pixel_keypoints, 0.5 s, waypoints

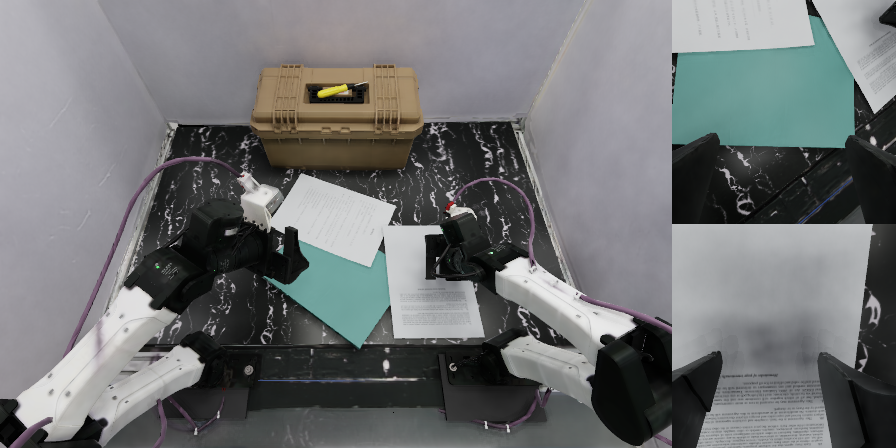R 264 107 856, 1 0 100, 100 -2 -1, 72. L -98 57 700, 59 -18 79, 80 29 -53, 92. Camera 846, -2 -51 -86

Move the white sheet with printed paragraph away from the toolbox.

R626577503591566502626565502 L403570504474561502434531503
